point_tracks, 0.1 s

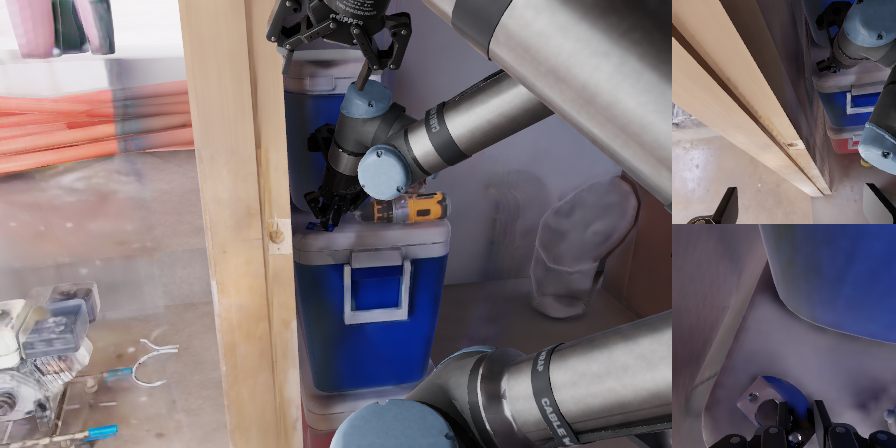R -12 -6 1177, -20 64 75, 90 -18 40, 22. L -16 -170 693, -29 53 80, 96 16 24, 88. Camera 455, -2 -92 -38
0: (342.6, 179.2, 1.087)
1: (320.3, 222.8, 1.168)
2: (339.2, 219.0, 1.185)
10: (354.0, -7.3, 0.597)
11: (365.7, 88.4, 0.706)
12: (277.2, 68.5, 0.680)

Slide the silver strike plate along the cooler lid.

0: (347.9, 178.5, 1.089)
1: (322.2, 223.2, 1.165)
2: (341.8, 218.3, 1.187)
10: (354.1, -7.1, 0.597)
11: (365.7, 88.4, 0.706)
12: (277.2, 68.6, 0.680)
